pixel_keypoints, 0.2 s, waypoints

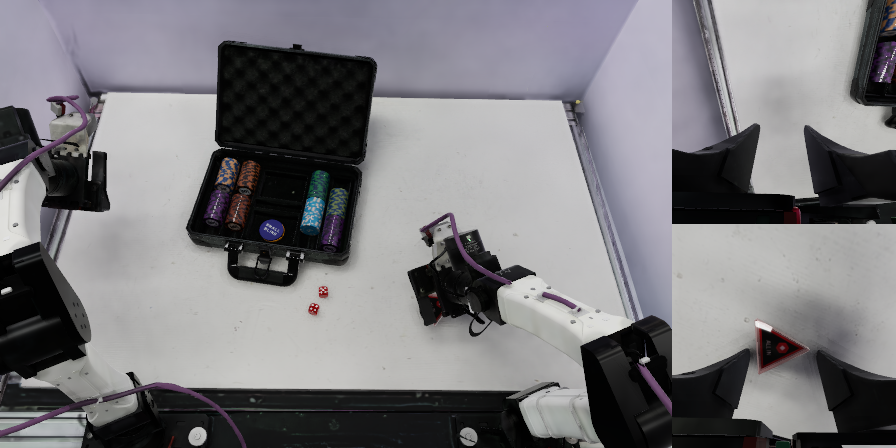R 202 147 1010, -20 7 98, 93 -30 21, 83. L -439 -42 960, 6 -4 100, 99 9 -6, 58. Camera 954, 1 -52 -85

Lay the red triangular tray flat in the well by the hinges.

R632625506582628507628603505 L216465500275468500236462500
